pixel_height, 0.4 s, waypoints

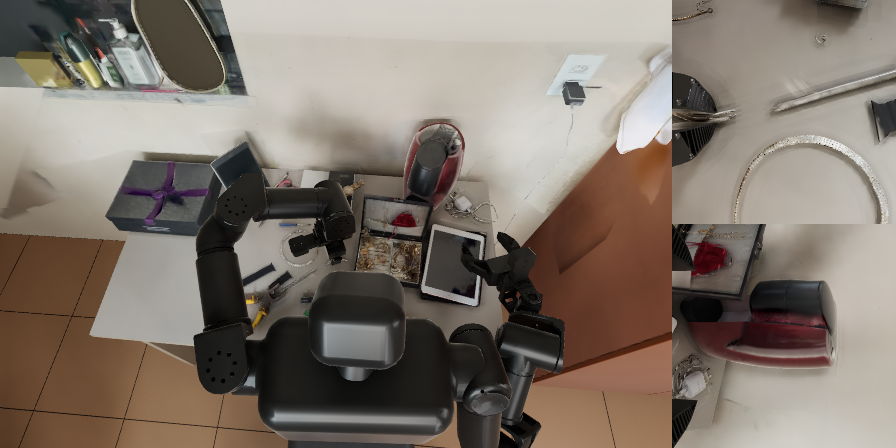R 356 947 481, -25 27 93, 96 -1 26, 94. L -34 1160 511, 0 100 1, -30 -1 95, 7. Camera 1174, -2 88 48, 100 2 0

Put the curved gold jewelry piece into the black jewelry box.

L334260017499500500493
